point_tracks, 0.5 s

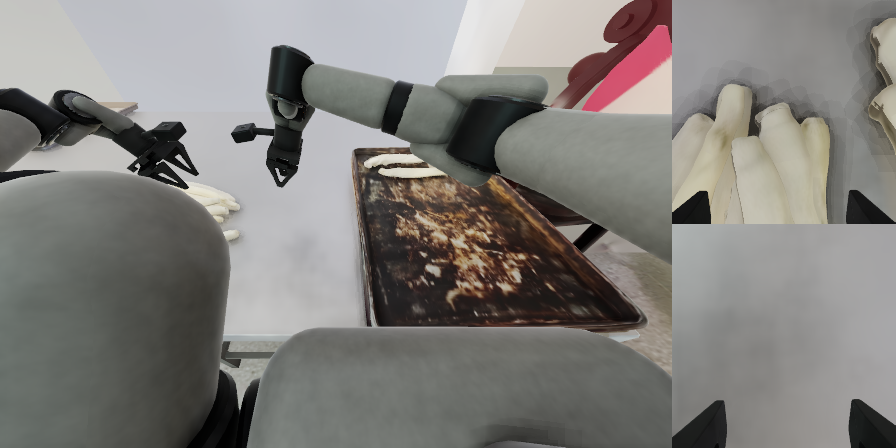R -136 -117 505, -30 65 70, -1 -74 67, 44. L -370 -114 499, 48 56 68, -5 78 -62, 49. Base. Camera 422, 0 -70 -72
0: (288.5, 131.5, 0.420)
1: (280.0, 185.3, 0.483)
2: (284.3, 170.5, 0.526)
10: (132.3, 137.5, 0.418)
11: (181.0, 187.7, 0.478)
12: (194.9, 169.9, 0.520)
base: (0.000, 0.000, 0.000)

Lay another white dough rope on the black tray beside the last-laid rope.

0: (288.4, 131.6, 0.420)
1: (279.9, 185.5, 0.483)
2: (284.2, 170.5, 0.527)
10: (132.3, 137.5, 0.418)
11: (180.9, 187.9, 0.478)
12: (195.1, 169.8, 0.521)
base: (0.000, 0.025, 0.000)
